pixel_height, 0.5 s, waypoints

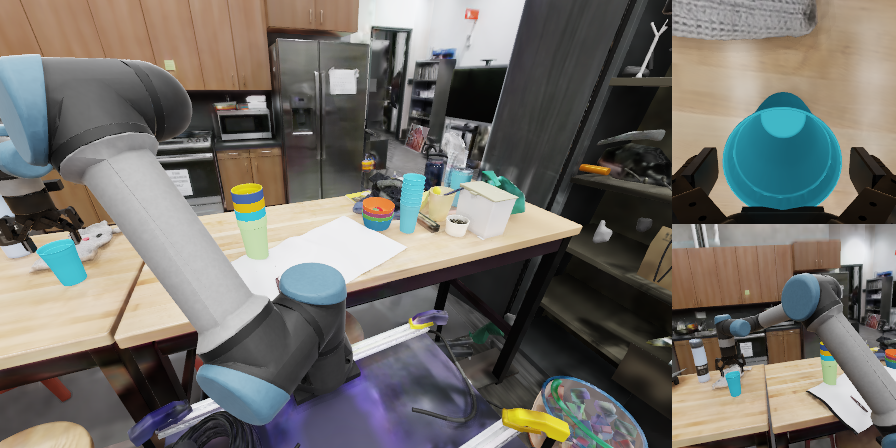R -749 400 618, 1 100 0, 90 0 43, 84. Camera 520, 0 48 88, 100 0 0

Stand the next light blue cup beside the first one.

R089215191500502500501
